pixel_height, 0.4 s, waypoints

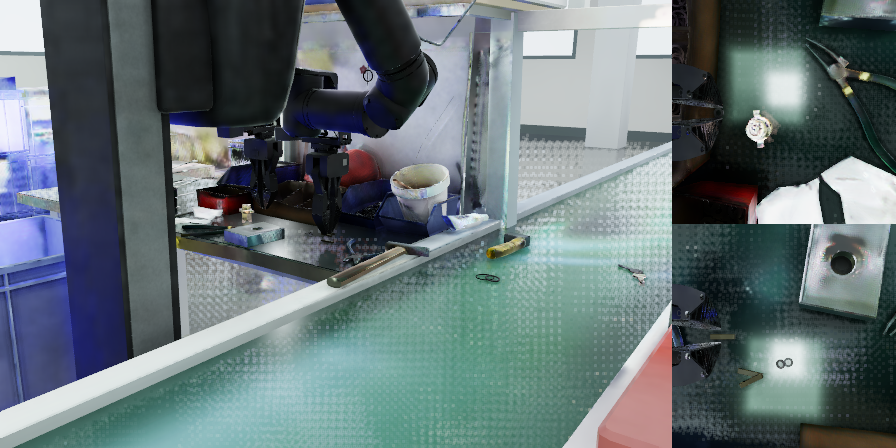R -18 334 1332, -1 100 -1, 57 1 82, 13. L -175 329 1562, 0 100 0, -79 -1 62, 9. Camera 364, 0 24 97, 100 0 0

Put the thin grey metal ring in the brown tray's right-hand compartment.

R327226035500500500501 L265199046500500500491
